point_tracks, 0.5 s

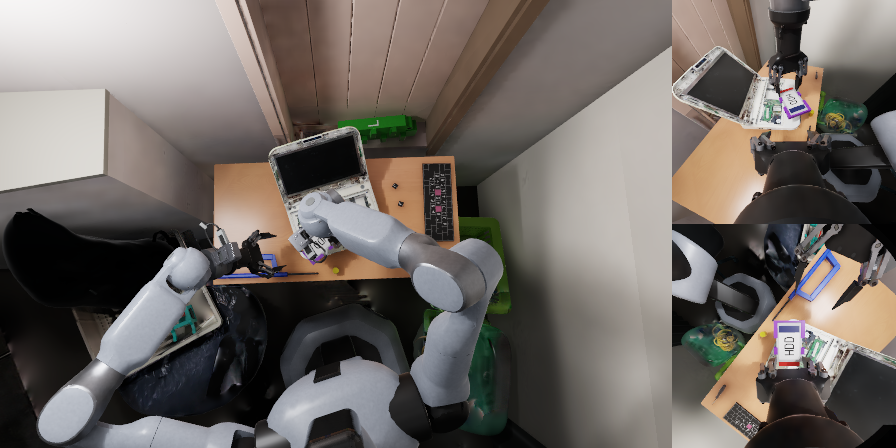R -21 29 1258, 3 16 99, -68 -72 14, 60. L -155 75 1244, 63 -8 78, 34 92 -17, 86. Camera 1363, 0 -14 -99
0: (326.5, 228.0, 1.140)
1: (338.3, 244.6, 1.253)
2: (319.2, 224.1, 1.264)
10: (246.6, 257.1, 1.151)
11: (286.5, 268.9, 1.234)
12: (274.2, 233.2, 1.253)

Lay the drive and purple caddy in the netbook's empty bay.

0: (329.2, 222.5, 1.144)
1: (338.4, 229.7, 1.262)
2: (325.0, 227.0, 1.264)
10: (243.4, 257.9, 1.145)
11: (283.6, 269.7, 1.229)
12: (271.4, 233.9, 1.247)
